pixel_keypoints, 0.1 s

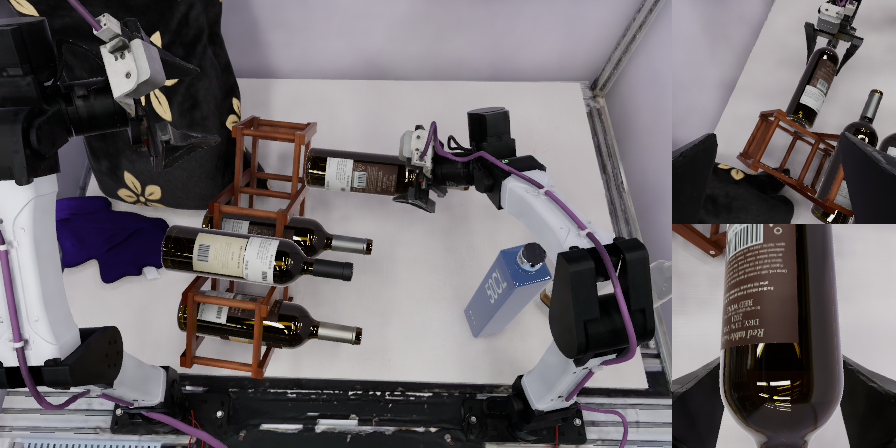R 116 -84 965, -86 -2 51, 12 -98 17, 74. L -167 -148 655, 89 -24 38, 31 94 -13, 84. Camera 981, -2 -45 -89

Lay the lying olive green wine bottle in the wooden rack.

R627422508562444515566402507 L262346500378382500354262501
